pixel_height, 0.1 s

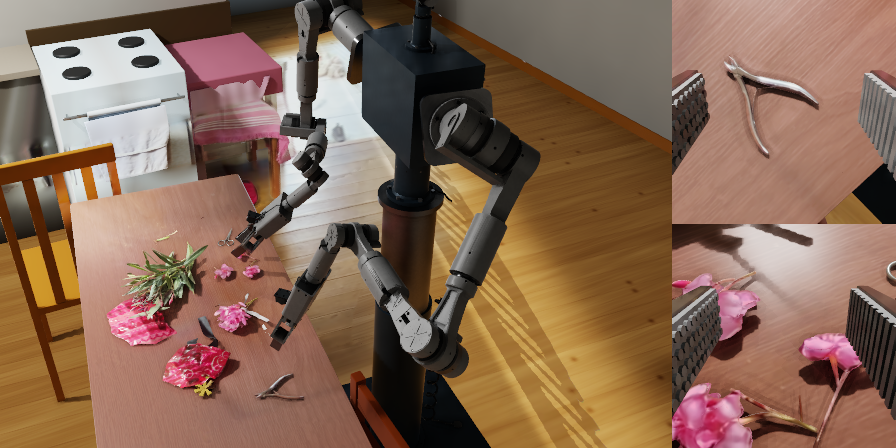R -268 1194 1640, -71 70 7, 7 -3 100, 55. L -114 1103 1185, -35 92 15, 40 0 92, 65. Base. Camera 1261, 0 56 83, 100 0 0

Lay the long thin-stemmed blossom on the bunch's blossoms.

R240245064497508502505 L284335158500500500502 B500500500
